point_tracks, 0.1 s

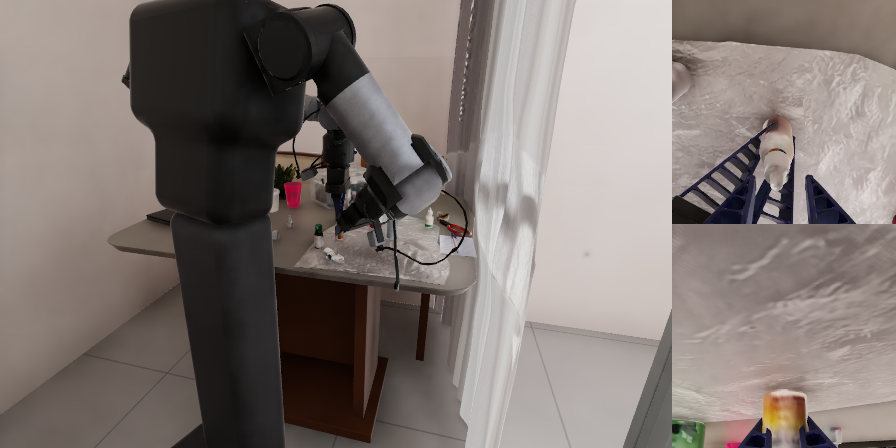R 11 28 1140, -43 54 72, -76 23 -62, 16. L 8 -27 1125, -4 93 36, 19 -35 92, 30. Camera 442, 0 -94 -35
0: (358.7, 210.4, 1.053)
1: (344.1, 232.1, 1.151)
2: (335.1, 235.0, 1.129)
10: (340.8, 174.4, 1.082)
11: (340.4, 212.0, 1.148)
12: (337.2, 217.5, 1.102)

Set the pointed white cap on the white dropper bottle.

0: (358.7, 210.4, 1.053)
1: (342.2, 232.7, 1.146)
2: (337.1, 234.4, 1.134)
10: (340.7, 174.0, 1.082)
11: (337.3, 211.9, 1.146)
12: (340.5, 217.4, 1.099)
